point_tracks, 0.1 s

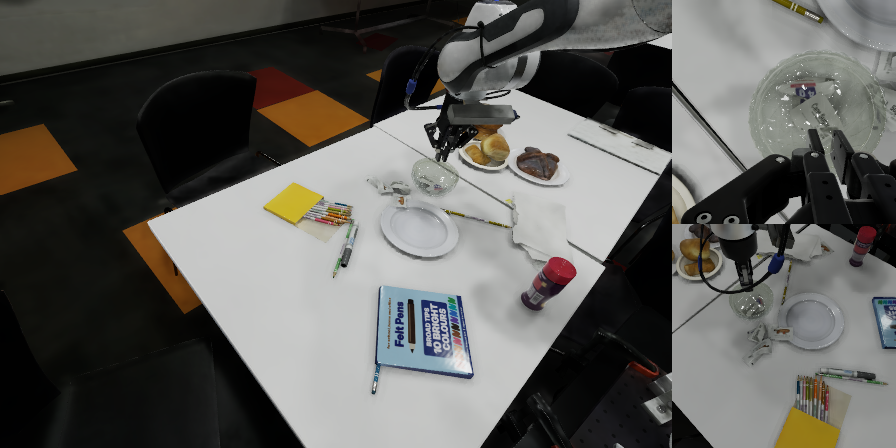R 270 -174 902, -8 70 71, -99 1 -12, 15. Camera 603, 9 -70 -71
0: (456.7, 112.6, 0.817)
1: (447.9, 156.0, 0.904)
2: (435.0, 155.8, 0.900)

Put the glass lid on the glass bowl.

0: (457.1, 112.1, 0.816)
1: (446.2, 155.7, 0.903)
2: (437.3, 155.5, 0.900)
